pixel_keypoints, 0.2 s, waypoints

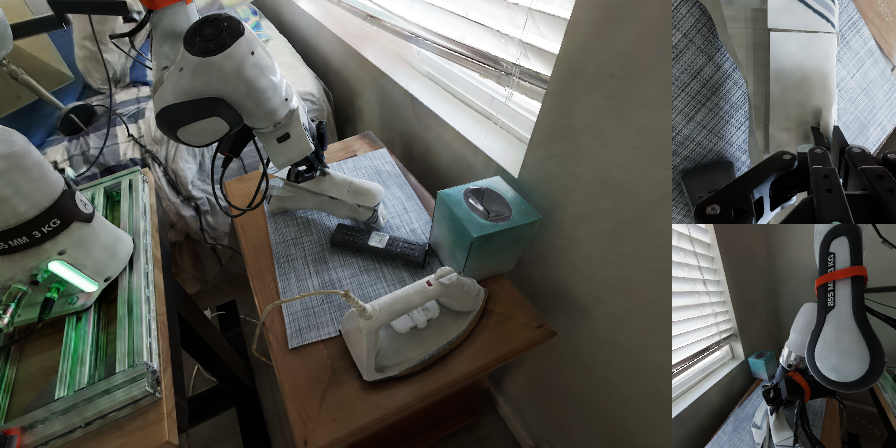R -30 -110 698, 32 30 90, 37 -91 17, 9. Camera 545, -13 -67 -73

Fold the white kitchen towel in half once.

R461371500485425501488412499
